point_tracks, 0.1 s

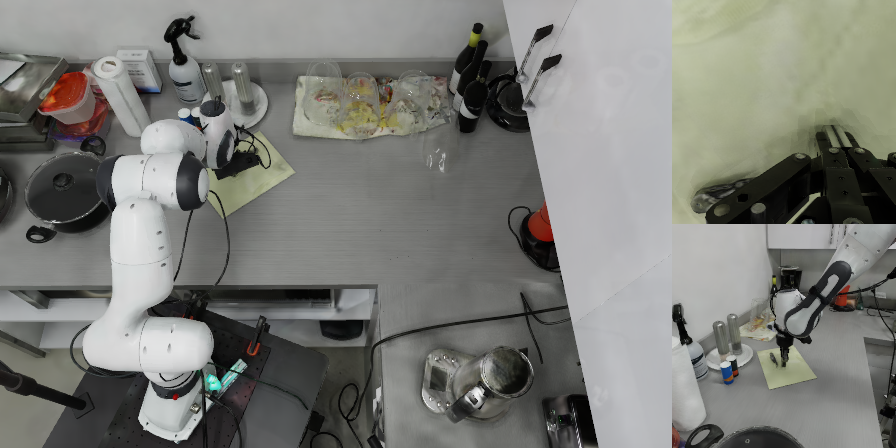R -332 -165 1721, -1 43 90, -91 37 -18, 1. Camera 1474, 0 -45 -89
0: (226.7, 152.5, 1.612)
1: (236.3, 171.8, 1.722)
2: (230.2, 174.0, 1.719)

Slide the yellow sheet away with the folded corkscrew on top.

0: (225.4, 154.2, 1.621)
1: (235.3, 174.3, 1.730)
2: (229.3, 176.4, 1.726)
